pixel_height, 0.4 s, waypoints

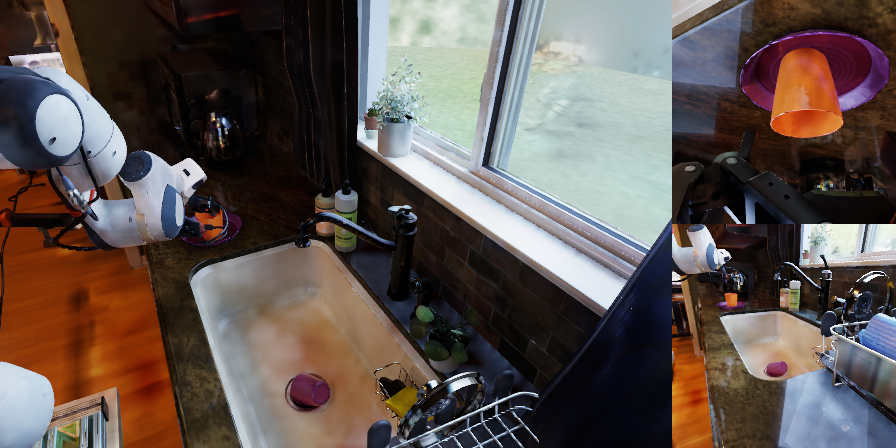R -372 594 993, 5 72 69, -100 0 8, 89. Camera 726, 0 54 84, 100 0 0

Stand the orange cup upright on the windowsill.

R208221068502501499500
